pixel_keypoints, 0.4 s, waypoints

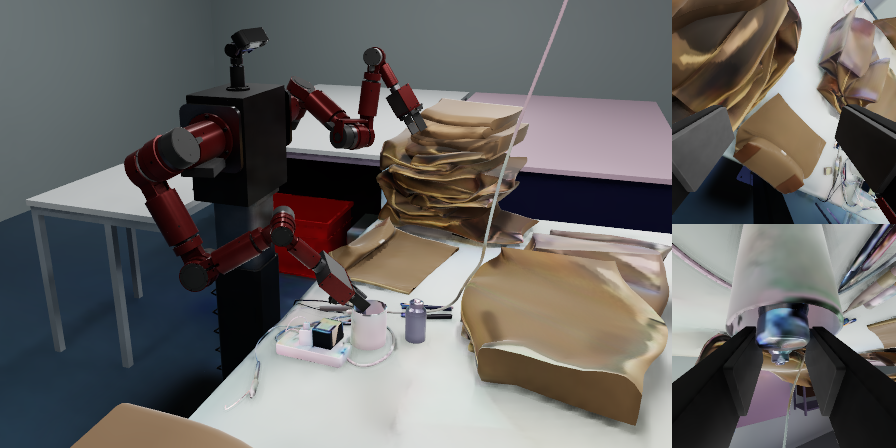R 65 196 1645, 71 62 34, -15 -34 93, 31. L 278 -326 2197, 51 85 10, 19 1 -98, 78. Camera 866, 0 -94 -34

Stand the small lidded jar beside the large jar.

R493558494527603503526598486
